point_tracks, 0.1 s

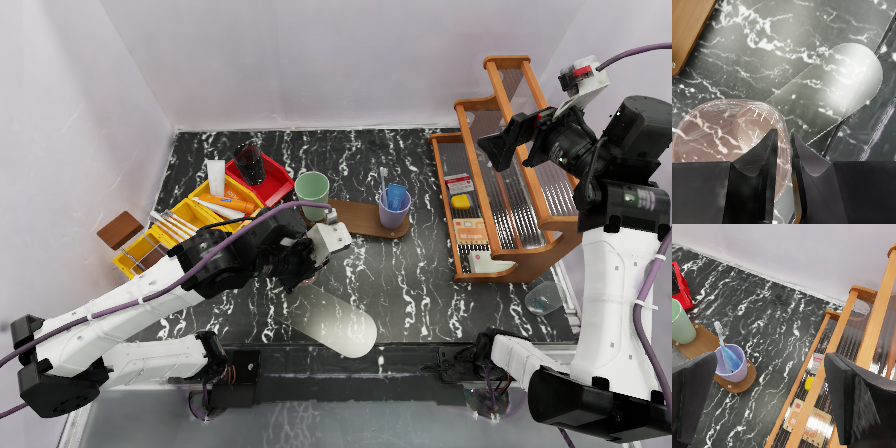R 298 -164 602, -42 -66 62, 90 -38 21, 89. L -48 93 680, 59 11 80, 41 81 -41, 6. Camera 849, -2 -51 -86
0: (564.3, 169.1, 0.529)
1: (481.6, 140.4, 0.591)
2: (531.7, 120.0, 0.614)
10: (266.2, 271.4, 0.583)
11: (314.3, 276.9, 0.675)
12: (309.3, 265.6, 0.685)

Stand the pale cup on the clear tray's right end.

0: (564.2, 169.1, 0.529)
1: (481.4, 140.5, 0.591)
2: (531.9, 119.8, 0.614)
10: (293.3, 301.5, 0.585)
11: (341.5, 306.8, 0.668)
12: (338.9, 296.9, 0.676)
